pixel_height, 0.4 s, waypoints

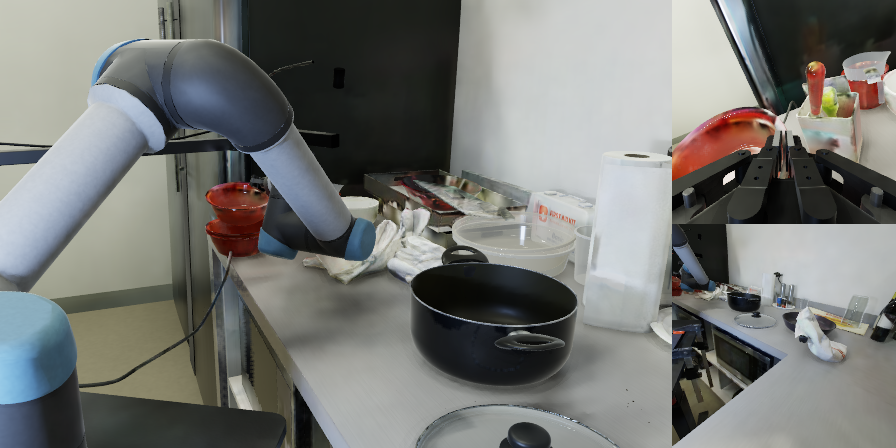R -144 312 1364, -26 33 91, 94 31 16, 4. Camera 455, 0 27 96, 100 0 0

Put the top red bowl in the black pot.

R328190160492517502497
